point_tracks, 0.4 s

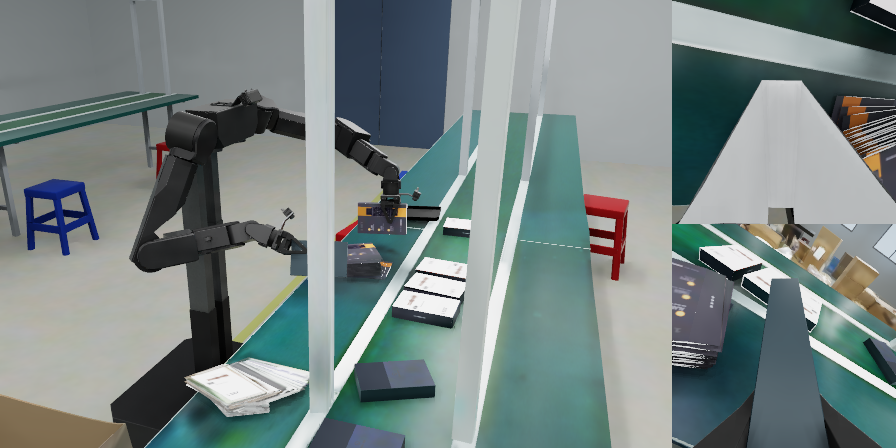R -98 82 1813, 93 36 -8, -4 -11 -99, 30. L 194 -17 2109, 0 99 16, -18 16 -97, 35. Camera 832, 0 -94 -34
0: (268.2, 236.4, 1.822)
1: (304.9, 251.3, 1.838)
2: (303.3, 250.2, 1.788)
10: (391.1, 185.8, 2.090)
11: (389.8, 220.5, 2.082)
12: (391.2, 218.2, 2.136)

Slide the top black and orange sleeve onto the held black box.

0: (268.1, 235.5, 1.822)
1: (304.4, 250.1, 1.822)
2: (303.8, 249.6, 1.802)
10: (396.1, 183.9, 2.028)
11: (396.5, 219.5, 2.014)
12: (397.6, 218.1, 2.065)
